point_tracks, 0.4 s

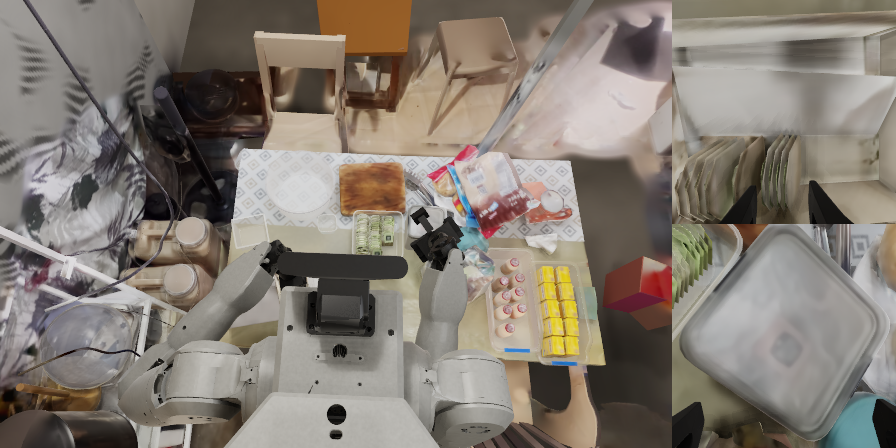R 280 32 1307, 2 -20 98, 81 -58 -13, 89. L -104 172 1336, 30 46 84, 18 83 -52, 27. Camera 1369, -1 -38 -93
0: (441.2, 244.9, 1.190)
1: (417.0, 245.7, 1.315)
2: (448.6, 224.0, 1.300)
10: (284.9, 266.9, 1.235)
11: (302.1, 289.5, 1.323)
12: (299.8, 275.2, 1.348)

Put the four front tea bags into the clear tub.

0: (440.3, 244.8, 1.190)
1: (416.3, 245.5, 1.315)
2: (447.8, 223.9, 1.300)
10: (285.6, 267.7, 1.241)
11: (302.7, 290.1, 1.329)
12: (300.5, 275.8, 1.354)
